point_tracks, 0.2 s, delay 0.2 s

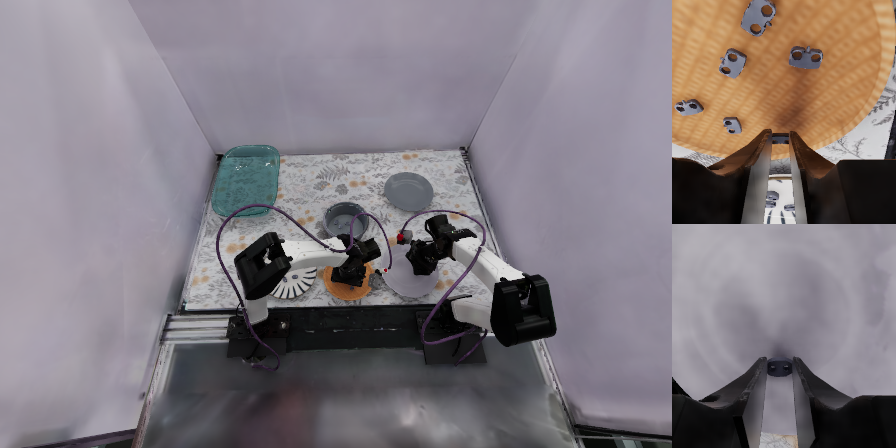R 274 154 953, -43 38 82, 48 -68 56, 20. L 8 188 951, 4 51 86, -23 84 -49, 15. Camera 941, -2 -51 -86
0: (441.6, 259.4, 0.855)
1: (413.8, 273.4, 0.942)
2: (417.5, 264.4, 0.965)
10: (337.2, 265.3, 0.848)
11: (337.3, 283.4, 0.943)
12: (339.6, 273.9, 0.960)

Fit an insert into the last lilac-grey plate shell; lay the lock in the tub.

0: (437.7, 246.7, 0.848)
1: (408.9, 262.7, 0.927)
2: (411.7, 260.2, 0.941)
10: (332.0, 258.3, 0.809)
11: (343.5, 272.3, 0.908)
12: (344.4, 266.4, 0.916)
